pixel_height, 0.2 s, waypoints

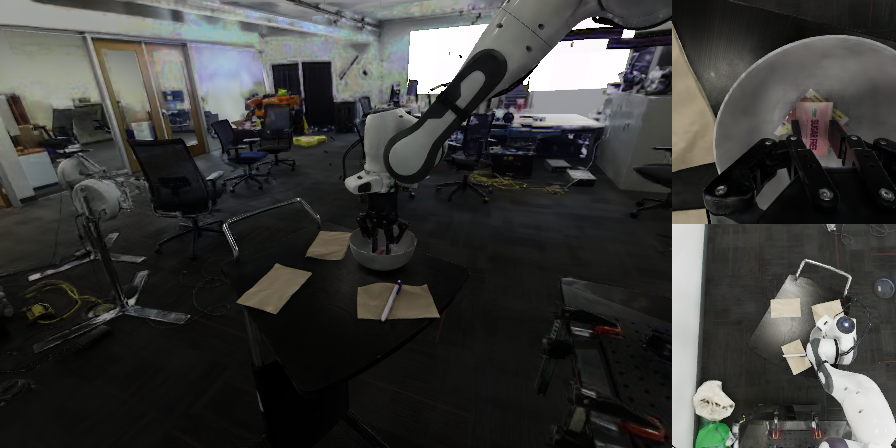R 101 422 743, 0 100 0, 88 0 -48, 33. Camera 455, -2 42 91, 100 4 0

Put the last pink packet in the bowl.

R382249034500500500474
